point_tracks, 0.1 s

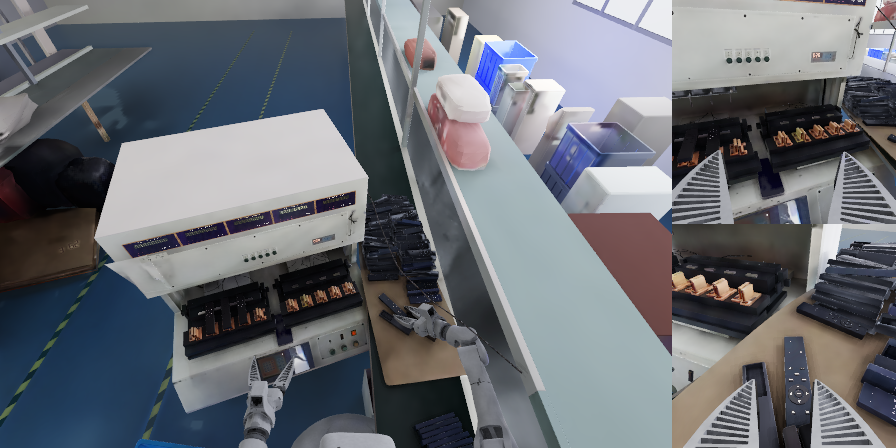R 289 392 1358, -51 -5 86, 77 -46 44, 57. L -210 460 1039, 2 -43 90, 100 0 -2, 119. Camera 1322, -2 -69 -72
0: (422.1, 321.6, 1.255)
1: (395.6, 318.1, 1.341)
2: (407.5, 307.8, 1.375)
10: (266.0, 393.4, 0.931)
11: (294.4, 360.6, 1.038)
12: (253.4, 360.3, 1.041)

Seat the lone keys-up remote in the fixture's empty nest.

0: (422.4, 316.5, 1.266)
1: (396.0, 313.6, 1.351)
2: (407.5, 303.2, 1.385)
